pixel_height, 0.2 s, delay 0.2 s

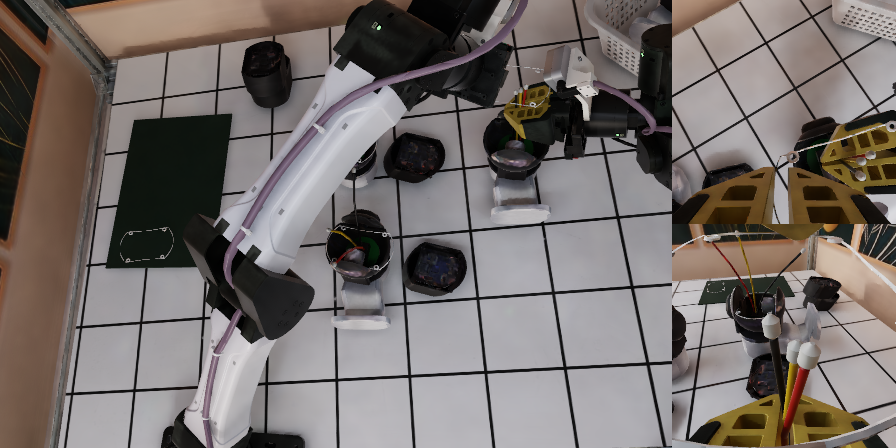R 80 728 439, -95 18 25, 26 -1 97, 2. L 37 649 456, 29 83 48, 86 0 -51, 4. Camera 877, -19 91 38, 98 20 0

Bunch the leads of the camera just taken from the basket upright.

R514112149500500500498 L478073215501500499496
